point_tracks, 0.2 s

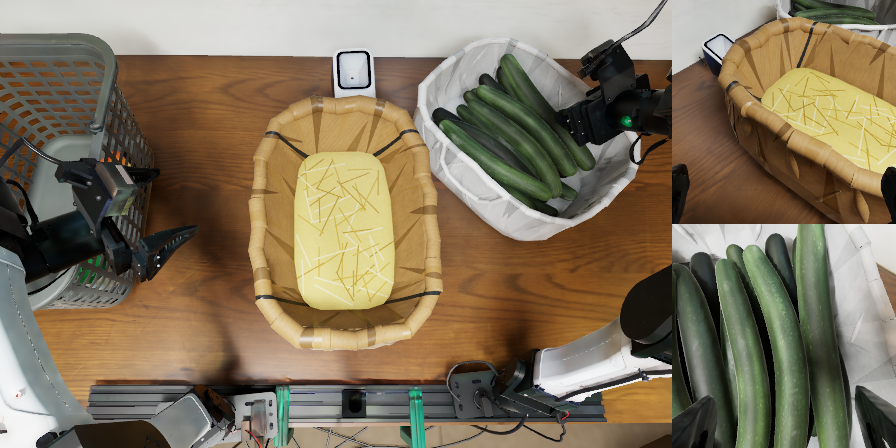R 403 -194 679, -20 -31 93, 86 -52 1, 64. L -215 -25 518, 72 -38 59, 61 75 -26, 94. Camera 789, 2 -33 -94
0: (640.2, 111.7, 0.568)
1: (554.9, 121.1, 0.679)
2: (597.2, 95.5, 0.680)
10: (63.8, 242.4, 0.447)
11: (191.0, 237.9, 0.503)
12: (145.9, 172.3, 0.533)

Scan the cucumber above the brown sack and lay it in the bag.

0: (627.7, 159.4, 0.530)
1: (536.7, 147.4, 0.634)
2: (592.4, 124.9, 0.636)
10: (63.8, 242.4, 0.447)
11: (191.0, 238.0, 0.503)
12: (145.9, 172.3, 0.533)
